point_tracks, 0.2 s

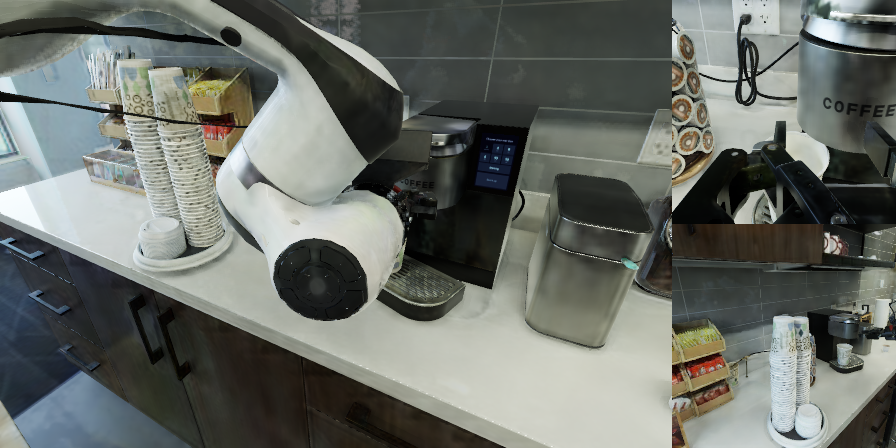R 92 -51 559, 30 -28 91, 95 12 -28, 61. Camera 460, -2 -88 -47
0: (379.6, 209.8, 0.450)
1: (368.9, 189.4, 0.571)
2: (419.5, 194.3, 0.548)

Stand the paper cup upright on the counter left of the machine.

0: (366.7, 265.9, 0.488)
1: (352.6, 231.8, 0.611)
2: (415.4, 242.2, 0.581)
